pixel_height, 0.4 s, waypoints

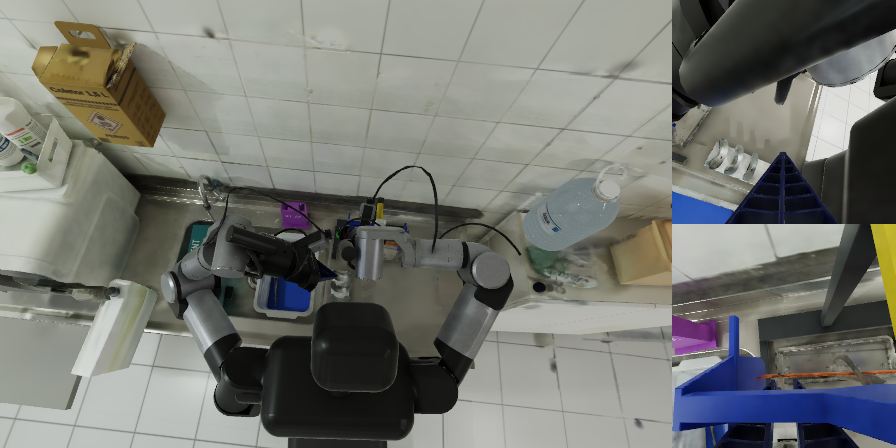R 74 1004 363, -4 84 53, 97 16 -18, 18. L 2 841 191, 78 62 -7, 21 -36 -91, 0. Camera 1326, 1 93 37, 100 -1 0

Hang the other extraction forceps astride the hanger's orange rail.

R357235332500500500499 L334276485
